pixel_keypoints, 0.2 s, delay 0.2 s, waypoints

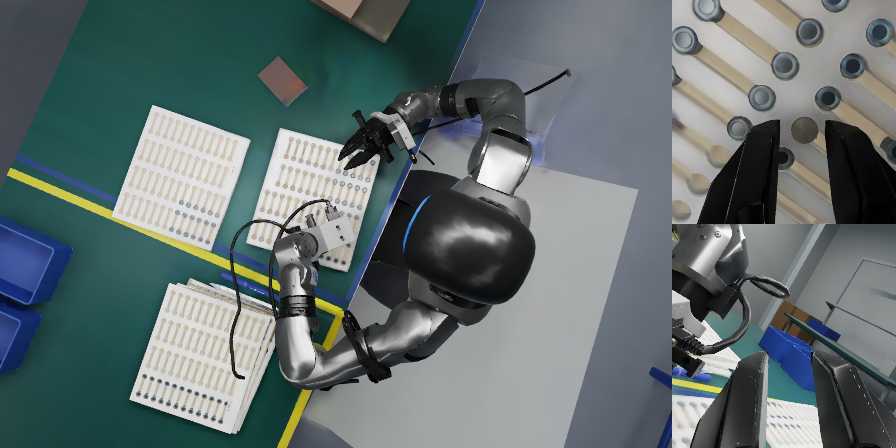R 18 -111 944, -70 64 -32, -47 -74 -48, 17. L -22 30 1070, 32 -9 94, 35 94 -3, 18. Camera 1099, 0 -3 -100

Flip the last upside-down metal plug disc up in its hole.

R555347500516421502504392499 L467534502491531501487514501
